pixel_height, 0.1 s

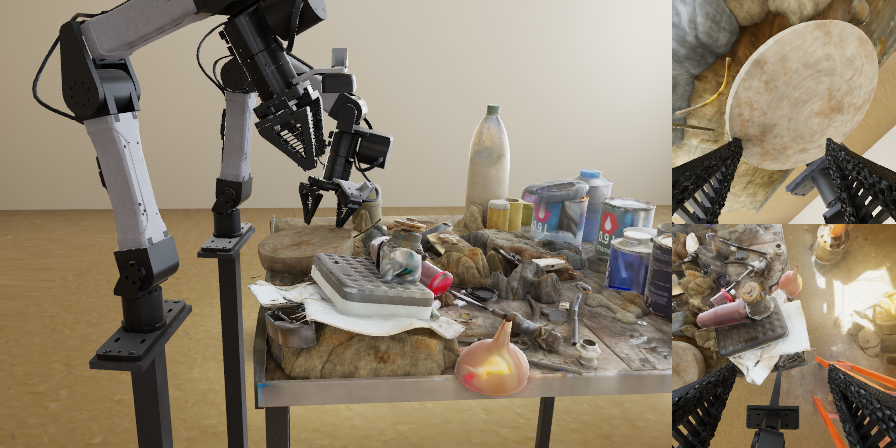R -31 139 803, 46 89 -3, -11 2 -99, 94. L -23 368 1269, -25 96 -15, -77 -29 -57, 88. Camera 442, 0 28 96, 100 -1 0

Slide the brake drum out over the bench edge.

L337220075499499494499
